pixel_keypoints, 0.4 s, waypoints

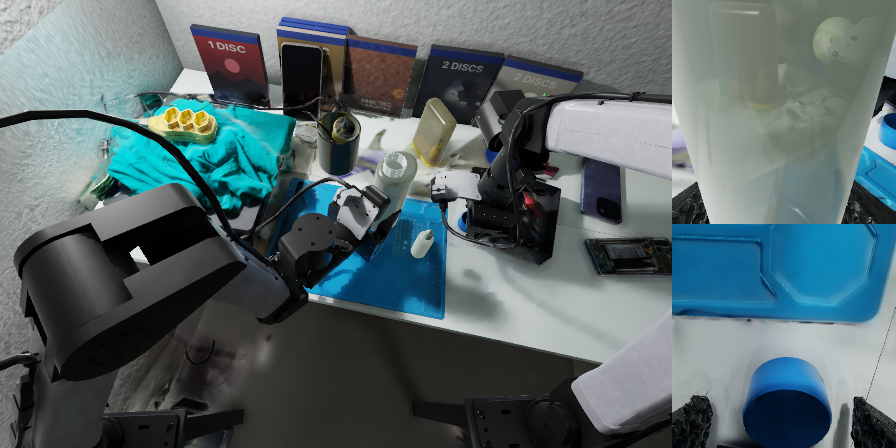R 255 -7 607, -1 48 88, 17 -86 47, 68. L 84 -33 570, 71 -55 44, 70 64 -32, 53. Camera 549, 2 -47 -88

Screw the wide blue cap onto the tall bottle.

R664438506636517515634471497 L499531499555480511540463489
